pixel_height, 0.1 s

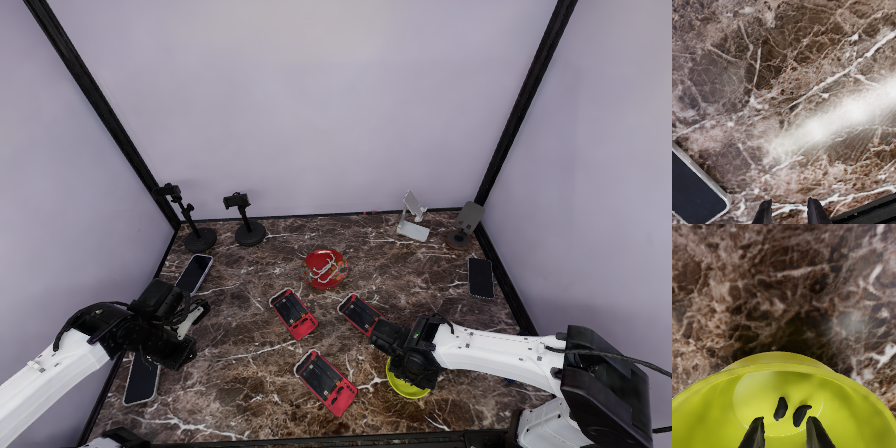R 157 787 228, 8 99 11, 91 -3 -42, 25. L -366 695 246, 7 99 15, 92 0 -40, 24. Camera 826, -2 73 68, 100 3 0

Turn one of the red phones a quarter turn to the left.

R412372046501500500501 L188354132500500500501
